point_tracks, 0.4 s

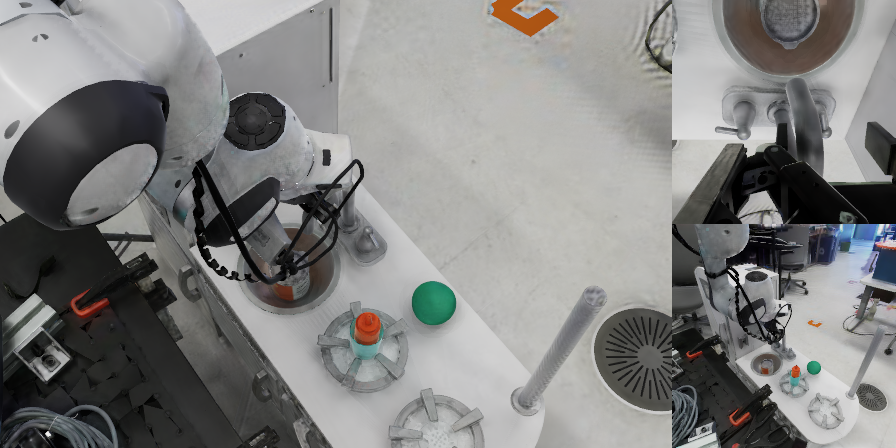R -43 -35 1164, 12 22 97, -70 -67 24, 62. Camera 1124, 0 -51 -86
0: (292.5, 178.1, 1.048)
1: (326.3, 218.9, 1.154)
2: (287.8, 181.9, 1.174)

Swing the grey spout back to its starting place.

0: (304.8, 190.3, 1.045)
1: (337.2, 230.2, 1.152)
2: (299.3, 191.9, 1.171)
